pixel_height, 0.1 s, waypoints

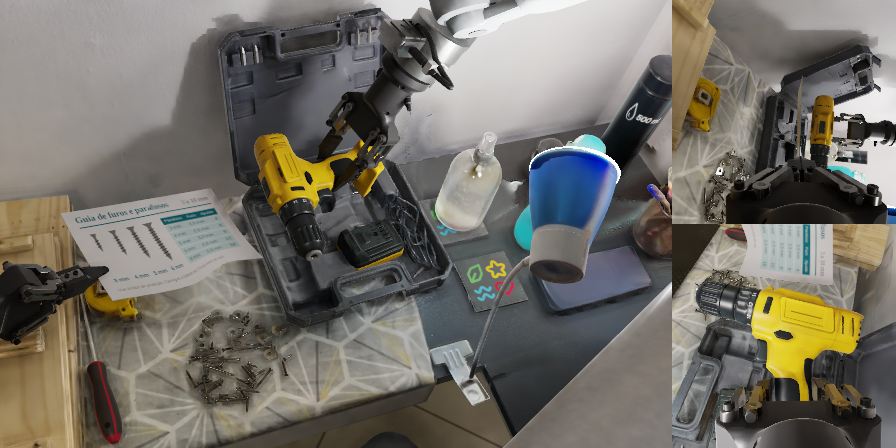R 77 774 627, -44 86 -26, -59 -6 81, 43. L -178 709 416, 68 37 64, 30 -93 22, 1. Camera 901, 9 81 57, 99 -11 0

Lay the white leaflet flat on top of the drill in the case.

R327177120500498500457 L100273191500499500499
